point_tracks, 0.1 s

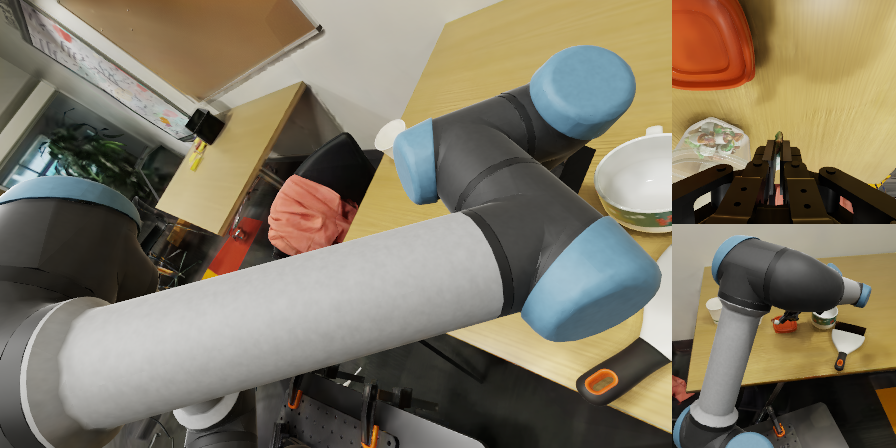R 242 -48 553, 12 22 97, -46 87 -14, 4. Camera 585, -67 -44 -60
0: (506.6, 167.6, 0.437)
1: (482.4, 189.4, 0.555)
2: (476.7, 201.5, 0.552)

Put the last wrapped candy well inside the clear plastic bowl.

0: (506.6, 165.9, 0.434)
1: (482.3, 189.1, 0.552)
2: (477.5, 199.5, 0.549)
